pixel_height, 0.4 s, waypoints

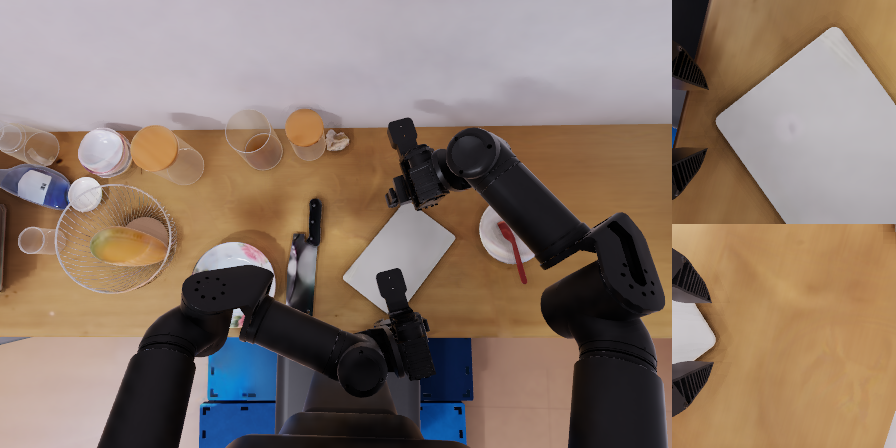R 138 864 154, 0 100 -1, 96 1 29, 49. L 110 857 -130, 2 100 1, 97 -2 26, 49. Camera 917, -3 99 11, 100 3 0

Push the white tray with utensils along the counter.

R406197054500500500501 L400322057500497502501
